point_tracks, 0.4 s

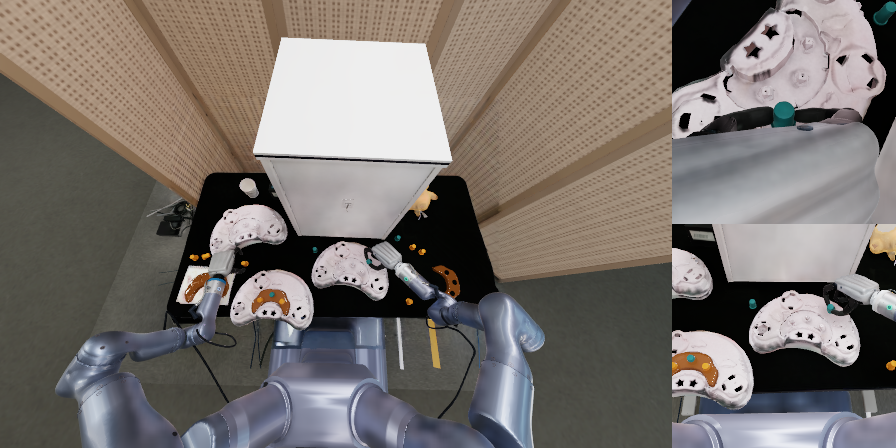R 134 156 822, -53 49 69, -45 -85 26, 16, tips 6 102 105, -7 120 136, -14 88 86, -30 82 72, -47 87 67. L -404 165 854, 31 24 92, -32 -88 34, 63, tips -14 97 127, -7 147 141, 8 84 88, 24 83 75, 41 91 65. Camera 901, 2 -37 -93
0: (389.2, 250.0, 0.740)
1: (370.6, 265.7, 0.818)
2: (366.3, 257.8, 0.827)
3: (0.006, 0.102, 0.105)
4: (-0.007, 0.120, 0.136)
5: (-0.014, 0.088, 0.086)
6: (-0.030, 0.082, 0.072)
7: (-0.047, 0.087, 0.067)
10: (217.8, 260.4, 0.744)
11: (240.2, 253.4, 0.868)
12: (243.2, 271.9, 0.840)
13: (-0.014, 0.097, 0.127)
14: (-0.007, 0.147, 0.141)
15: (0.008, 0.084, 0.088)
16: (0.024, 0.083, 0.075)
17: (0.041, 0.091, 0.065)

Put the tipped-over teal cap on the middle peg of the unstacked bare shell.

0: (380.7, 249.6, 0.759)
1: (359.4, 264.5, 0.824)
2: (357.2, 260.2, 0.829)
10: (217.8, 260.4, 0.744)
11: (240.1, 252.8, 0.869)
12: (243.4, 272.5, 0.839)
14: (-0.007, 0.146, 0.141)
